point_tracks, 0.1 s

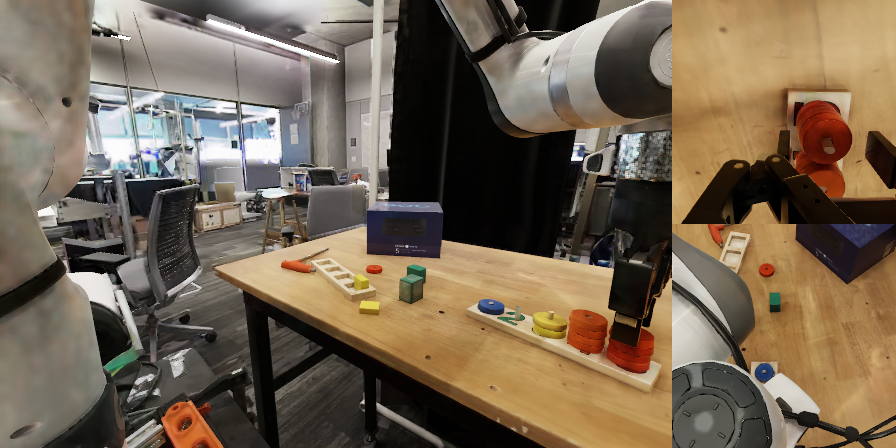R 341 119 350, 2 98 21, -81 14 -58, 54. Camera 254, -2 -98 -21
0: (653.8, 225.4, 0.325)
1: (640.4, 317.3, 0.372)
2: (624.7, 338.8, 0.329)

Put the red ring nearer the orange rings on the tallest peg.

0: (630.8, 208.3, 0.336)
1: (620.6, 299.6, 0.383)
2: (602.9, 318.2, 0.340)
